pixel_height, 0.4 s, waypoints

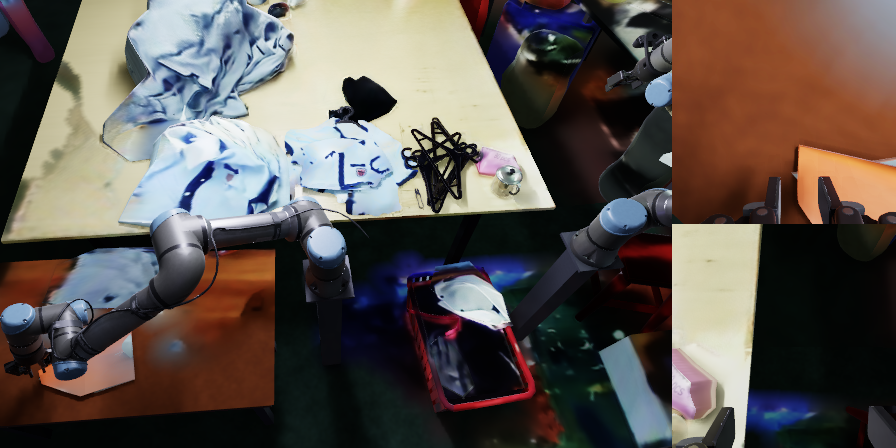R 932 910 1161, -4 89 46, 99 -2 13, 87. L -928 1355 370, -30 94 -18, 78 34 53, 28. Camera 1400, 0 83 56, 100 0 0

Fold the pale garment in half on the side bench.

L036367070500500500499
